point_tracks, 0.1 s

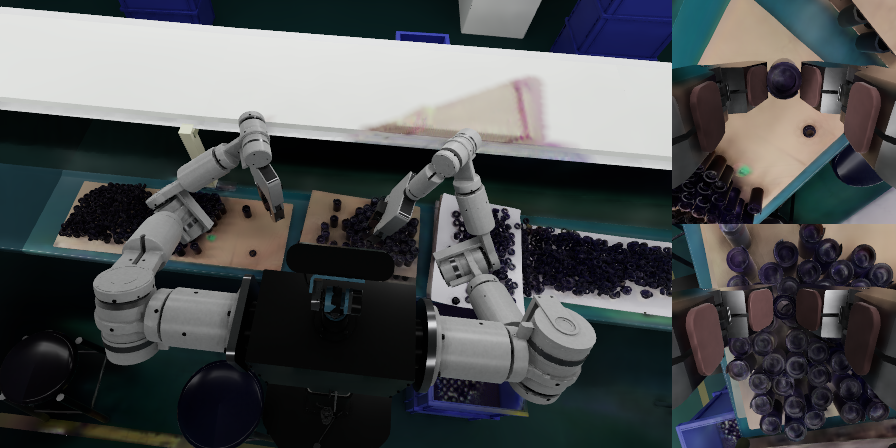R 110 25 1311, -32 37 87, 37 -80 48, 21. L -217 -38 1378, -2 48 88, 49 77 -41, 32. Camera 1309, 2 -48 -88
0: (385.0, 217.7, 1.206)
1: (367.3, 236.6, 1.301)
2: (371.4, 226.5, 1.321)
10: (269.1, 194.3, 1.272)
11: (276.8, 218.7, 1.367)
12: (270.4, 207.4, 1.388)

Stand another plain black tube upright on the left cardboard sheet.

0: (365.1, 219.2, 1.206)
1: (346.3, 236.7, 1.299)
2: (350.4, 226.7, 1.318)
10: (256.6, 189.5, 1.312)
11: (264.3, 213.7, 1.407)
12: (259.4, 202.3, 1.429)
